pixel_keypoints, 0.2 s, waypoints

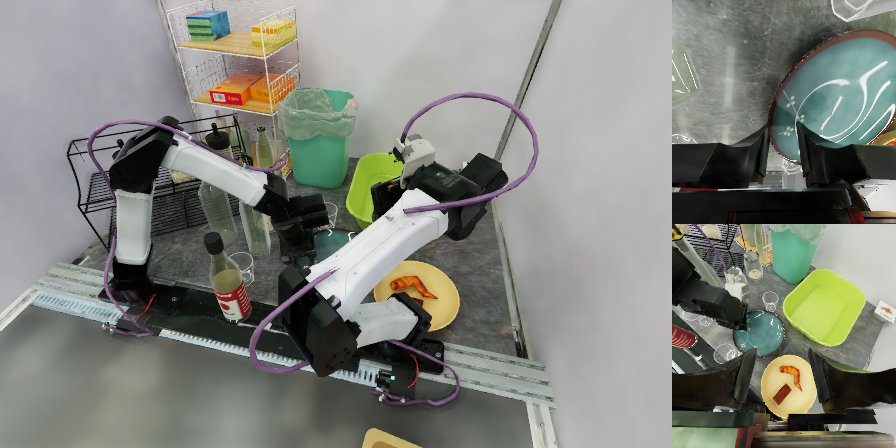R 115 -33 667, -39 -32 87, 89 -38 26, 83. L -85 96 872, 11 40 91, 98 -20 -3, 37. Camera 682, 0 -73 -68

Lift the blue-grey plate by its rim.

R595504500534491499579460501 L454533504467556504460559502
